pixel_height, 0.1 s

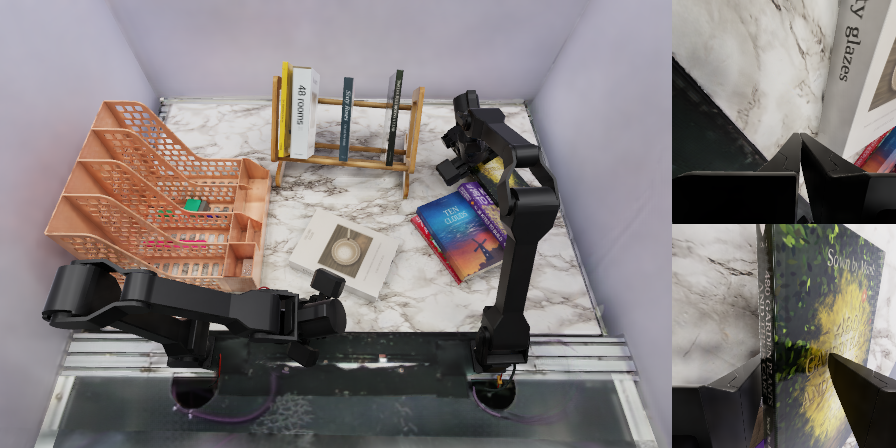R 376 806 643, 38 89 24, 81 -45 37, 43. L -3 799 245, 44 81 38, 33 -55 77, 0. Camera 853, 1 87 50, 100 -1 0

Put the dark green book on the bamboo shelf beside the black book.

R477165055499500500493 L332313054500500500500
